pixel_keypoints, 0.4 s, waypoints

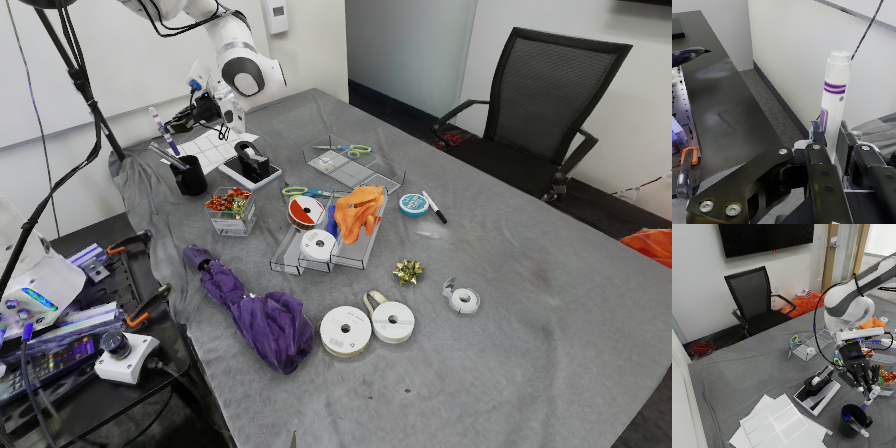R -453 -254 915, -92 36 13, -14 -64 76, 14. Camera 629, -6 -73 -68

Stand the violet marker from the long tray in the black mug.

R369342511330372520332367509
